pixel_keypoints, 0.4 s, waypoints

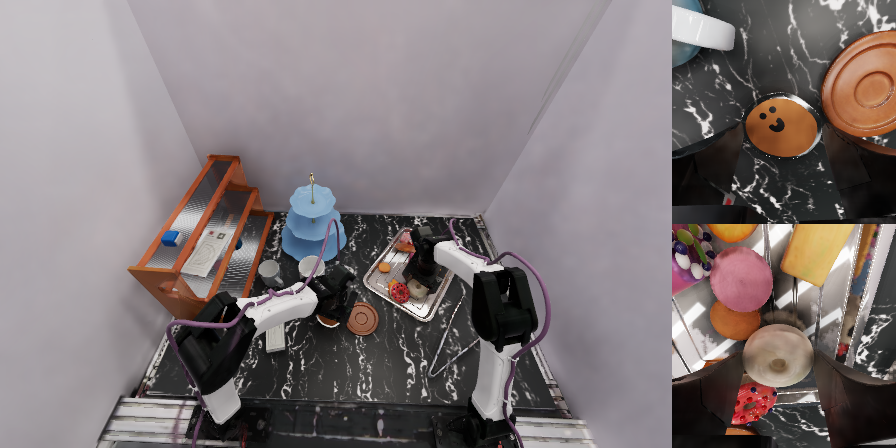R 288 212 927, 20 50 84, 78 44 -45, 66. L -19 273 842, 13 28 95, 92 31 -22, 84. Camera 847, 2 -68 -74

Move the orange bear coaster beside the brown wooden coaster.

R585578504577591492589601511 L518662398540678383527650403
